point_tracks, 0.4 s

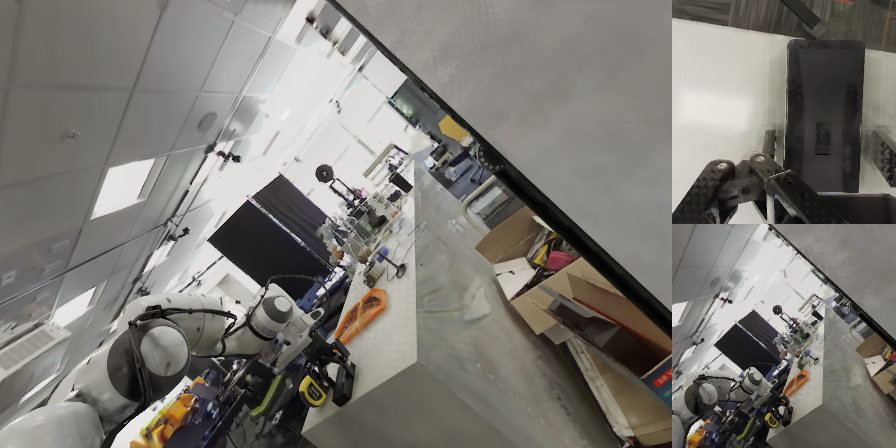R 22 443 836, 69 70 -17, -64 71 29, 70. Camera 383, -75 -65 -7
0: (315.0, 348.0, 0.856)
1: (354.5, 371.8, 0.823)
2: (333.7, 389.4, 0.849)

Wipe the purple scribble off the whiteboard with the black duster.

0: (303.5, 338.6, 0.854)
1: (342.5, 362.3, 0.820)
2: (322.1, 380.2, 0.846)
